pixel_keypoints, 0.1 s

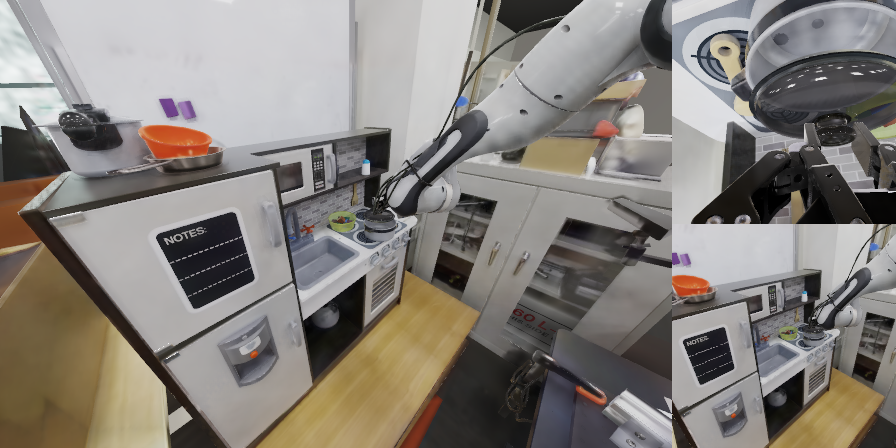R 166 -59 807, -27 37 89, -91 19 -36, 31. Camera 459, -4 -87 -48

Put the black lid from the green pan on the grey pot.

R563455483548478478544479492
